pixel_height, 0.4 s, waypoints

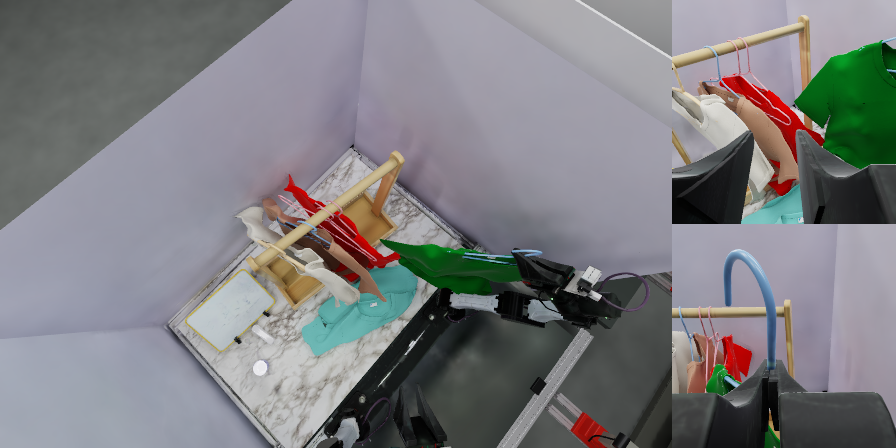R 457 827 156, -65 -42 64, 69 4 72, 4. L 171 850 -163, -7 -25 97, 99 10 9, 35. Camera 1478, 0 96 27, 100 0 0

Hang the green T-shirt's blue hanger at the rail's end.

R459218615490539495496 L411391628500500500501
